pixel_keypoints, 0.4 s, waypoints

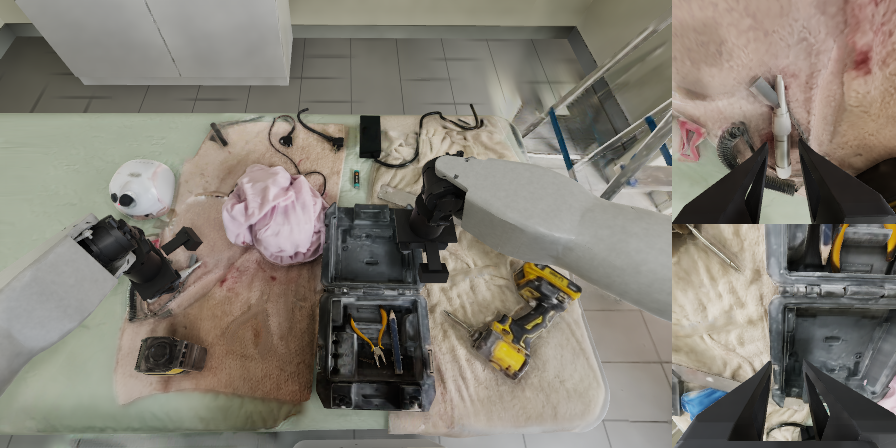R 156 47 654, -1 50 86, -100 0 -1, 37. L -347 121 681, -1 45 89, 68 66 -32, 36. Camera 678, 1 -46 -89

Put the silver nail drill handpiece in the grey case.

R595453538596502533566501535 L304557503340599505329577499
